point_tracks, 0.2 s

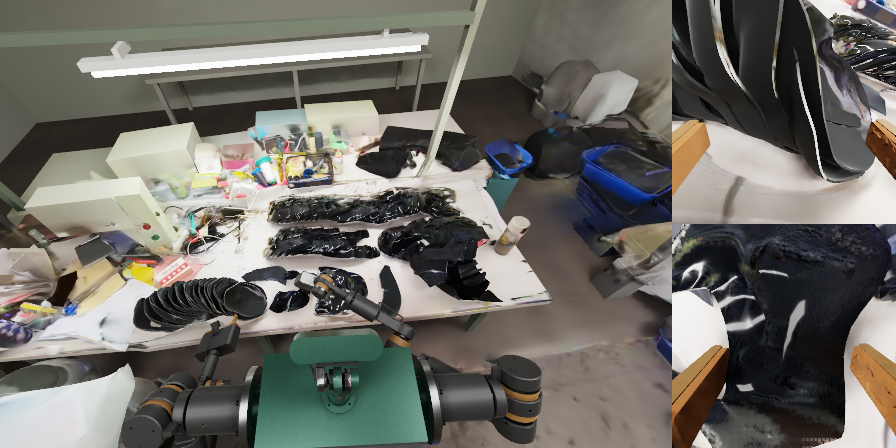R -127 279 1285, -38 36 85, 89 39 24, 54. L -427 377 1167, -4 -49 87, 92 -35 -15, 72. Camera 1213, -2 -65 -76
0: (315.4, 283.6, 1.182)
1: (298.4, 286.0, 1.276)
2: (314.3, 291.8, 1.293)
10: (217.0, 346.6, 1.062)
11: (236.7, 317.0, 1.160)
12: (216.3, 324.2, 1.174)

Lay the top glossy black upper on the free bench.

0: (315.3, 284.6, 1.182)
1: (298.5, 287.5, 1.275)
2: (313.1, 292.7, 1.292)
10: (216.9, 346.5, 1.062)
11: (236.6, 317.0, 1.160)
12: (216.3, 324.1, 1.174)
